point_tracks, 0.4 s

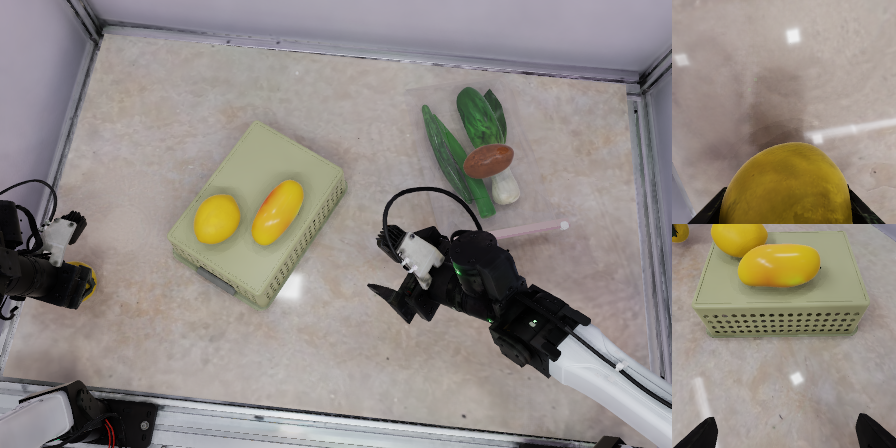R 82 61 778, -69 -21 70, 53 -80 28, 83. L -449 97 878, 3 17 99, 96 27 -7, 66. Camera 920, 1 -32 -95
0: (458.5, 288.2, 0.695)
1: (372.9, 293.4, 0.763)
2: (407.3, 236.8, 0.793)
10: (26.8, 276.4, 0.760)
11: (94.1, 288.0, 0.875)
12: (47.3, 274.2, 0.881)

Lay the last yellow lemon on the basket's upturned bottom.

0: (458.5, 288.3, 0.694)
1: (373.1, 293.1, 0.763)
2: (407.1, 237.1, 0.792)
10: (18.7, 238.0, 0.688)
11: (92.1, 257.2, 0.803)
12: (44.3, 240.4, 0.810)
